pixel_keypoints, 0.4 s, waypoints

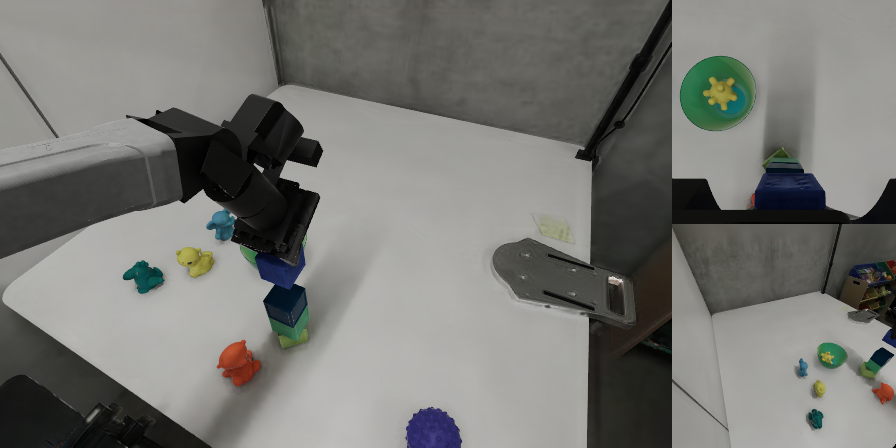R -86 50 525, 22 31 93, 91 27 -30, 45. Camera 668, -3 -69 -72

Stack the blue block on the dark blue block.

R406540530428558521457575527
